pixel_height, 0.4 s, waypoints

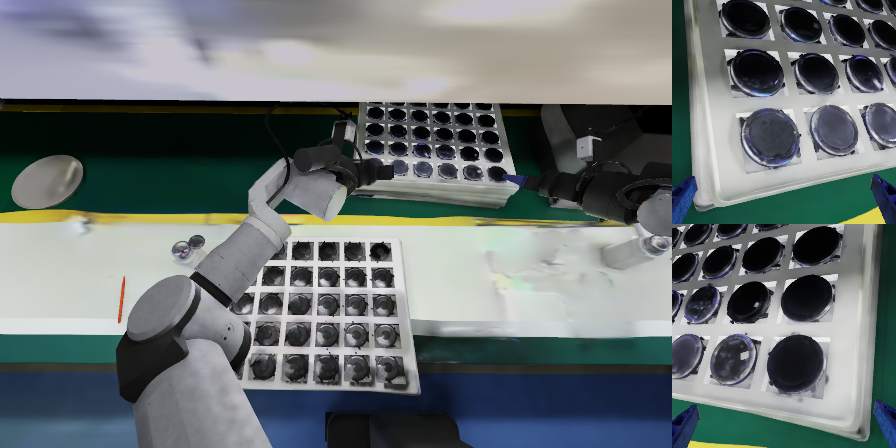R 454 584 415, -37 59 72, 91 39 15, 103. L 85 583 444, 47 59 66, 88 -39 -29, 103. Camera 740, 1 90 44, 100 -1 0

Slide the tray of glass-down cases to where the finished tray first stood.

R532186180494491498499 L367174180495510502500
